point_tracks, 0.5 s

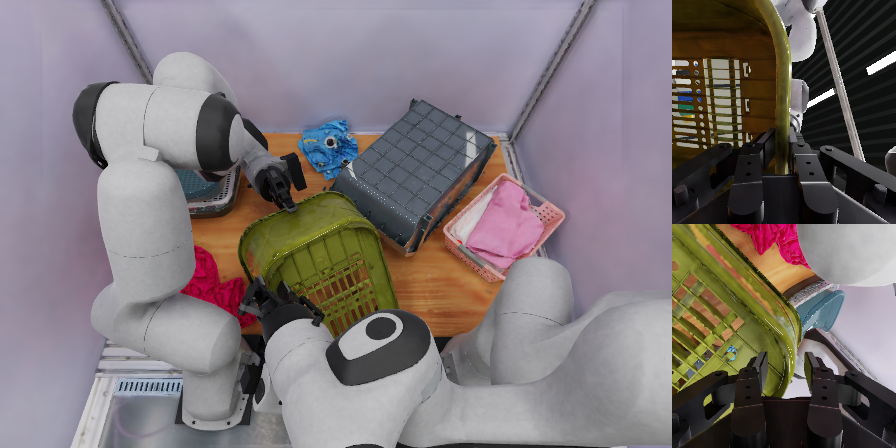R -106 106 603, -37 -34 86, -83 -29 -47, 34. L -93 -30 759, 43 48 -77, -20 -77 -60, 11. Camera 953, -1 -50 -86
0: (291.1, 331.1, 0.499)
1: (286.4, 291.5, 0.616)
2: (256.6, 284.6, 0.590)
10: (274.3, 186.3, 0.851)
11: (289.4, 203.6, 0.750)
12: (293.5, 215.4, 0.768)

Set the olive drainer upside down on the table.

0: (285.2, 321.3, 0.513)
1: (281.1, 285.5, 0.630)
2: (251.8, 278.3, 0.604)
10: (272.2, 187.1, 0.852)
11: (287.0, 208.0, 0.754)
12: (289.5, 215.6, 0.767)
